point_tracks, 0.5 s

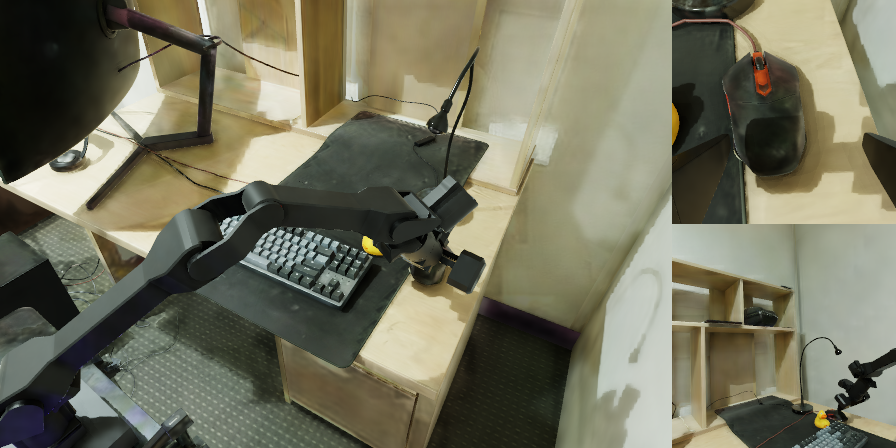R 179 69 791, 40 28 87, 78 40 -49, 84. Camera 622, 0 -77 -64
0: (419.2, 246.4, 0.687)
1: (410.0, 249.6, 0.817)
2: (461.2, 274.8, 0.766)

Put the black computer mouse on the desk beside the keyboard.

0: (416.4, 246.3, 0.689)
1: (405.1, 247.6, 0.820)
2: (458.3, 269.9, 0.773)
